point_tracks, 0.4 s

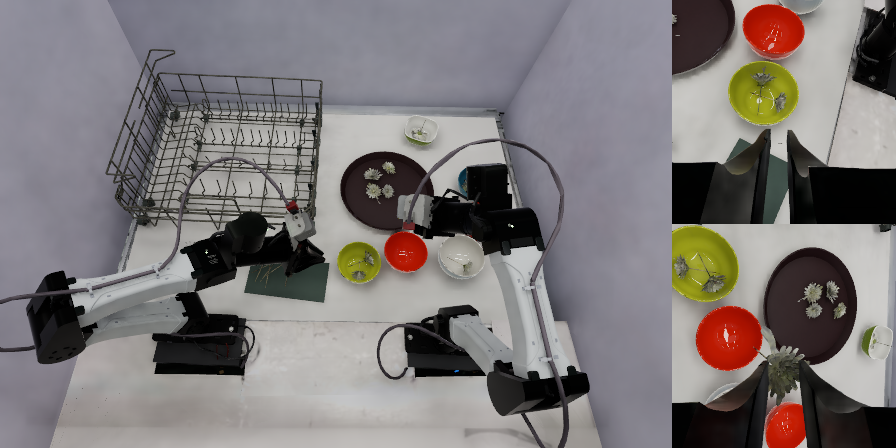R 178 -17 815, -62 -7 78, 8 -100 -3, 25. L -37 69 857, 90 -5 42, 31 77 -56, 13. Camera 976, 2 -47 -88
0: (470.5, 219.5, 0.722)
1: (418.9, 226.5, 0.816)
2: (420.8, 205.2, 0.815)
10: (266.8, 259.9, 0.806)
11: (321.7, 260.8, 0.848)
12: (317.5, 248.9, 0.866)

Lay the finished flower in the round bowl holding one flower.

0: (476.6, 223.1, 0.740)
1: (431.7, 231.0, 0.844)
2: (436.1, 213.4, 0.849)
10: (259.8, 273.1, 0.816)
11: (309.6, 268.5, 0.883)
12: (302.7, 258.3, 0.900)
